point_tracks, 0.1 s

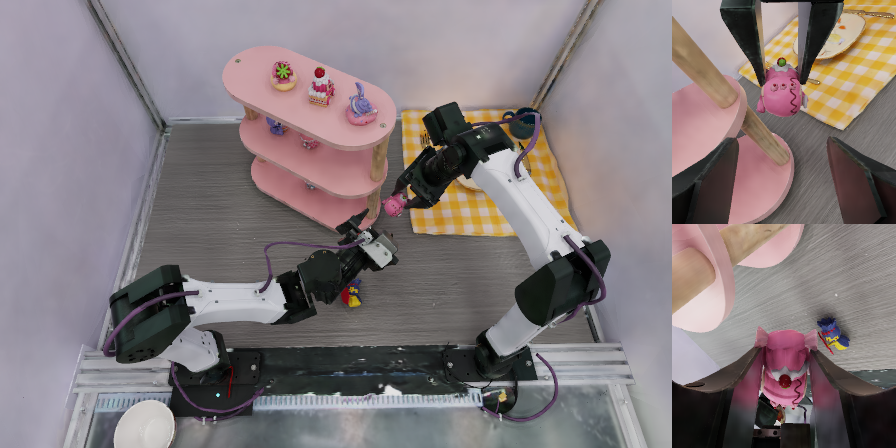R 146 -60 871, -28 18 94, 72 69 8, 32. L 85 3 833, 65 -68 33, 70 71 7, 65. Camera 955, -1 -50 -87
0: (431.9, 180.6, 0.758)
1: (395.5, 187.8, 0.869)
2: (412.6, 204.7, 0.873)
10: (339.6, 266.9, 0.793)
11: (391.9, 239.9, 0.836)
12: (363.1, 210.5, 0.830)

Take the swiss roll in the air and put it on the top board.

0: (432.1, 180.2, 0.756)
1: (400.6, 192.1, 0.868)
2: (407.2, 198.6, 0.870)
10: (339.6, 266.9, 0.792)
11: (392.0, 240.0, 0.835)
12: (362.9, 210.4, 0.830)
